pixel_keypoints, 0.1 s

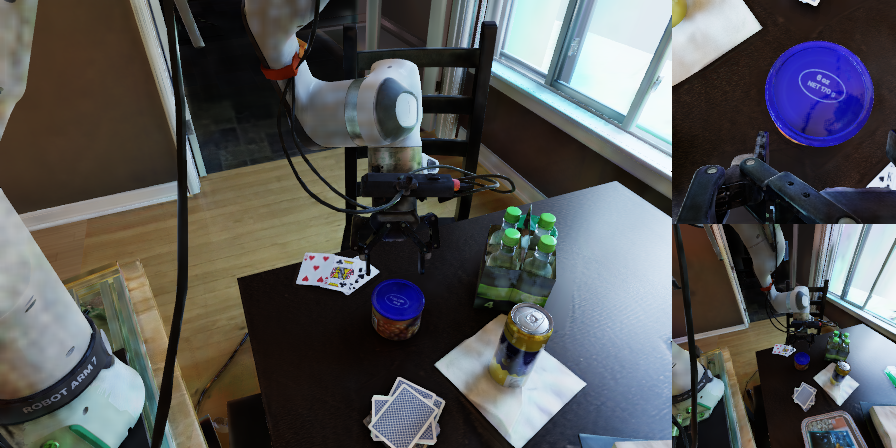R 102 87 734, 3 98 18, -100 3 1, 87. Camera 623, -3 -76 -65

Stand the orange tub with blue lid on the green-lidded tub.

R559499512591598511528601511
